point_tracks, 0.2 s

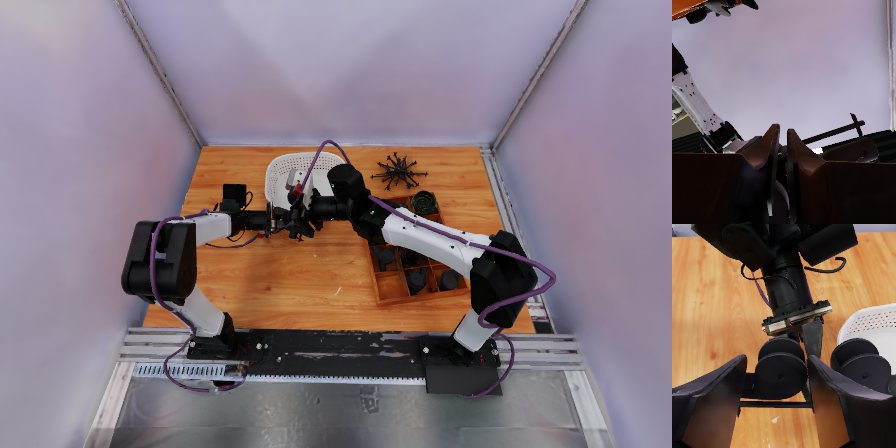R -112 -17 731, -94 2 35, 14 -89 42, 51. L -101 -16 817, 95 1 31, -6 -98 20, 3. Camera 853, -2 -51 -86
0: (336.0, 215.8, 0.689)
1: (287.9, 229.8, 0.716)
2: (293.8, 204.7, 0.746)
10: (255.2, 217.6, 0.780)
11: (299.7, 214.2, 0.819)
12: (299.9, 222.3, 0.814)

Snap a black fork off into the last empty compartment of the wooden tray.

0: (335.9, 215.9, 0.691)
1: (288.1, 229.9, 0.719)
2: (294.0, 205.2, 0.749)
10: (255.2, 217.6, 0.780)
11: (299.7, 214.7, 0.819)
12: (299.9, 221.7, 0.815)
